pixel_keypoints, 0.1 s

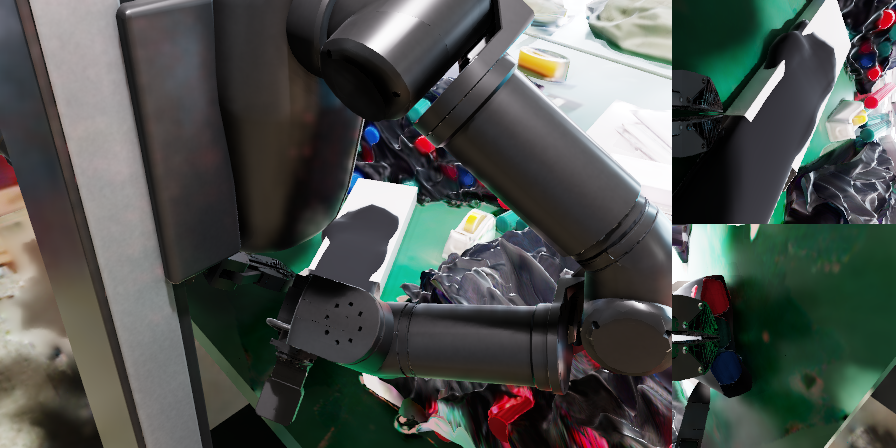R -25 154 980, 3 19 98, -94 -34 9, 0. L -71 94 1085, 77 26 59, 40 51 -76, 1. Camera 716, 0 -82 -57

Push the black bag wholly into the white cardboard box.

R482632509493639509480632509 L398559500460588502457579498
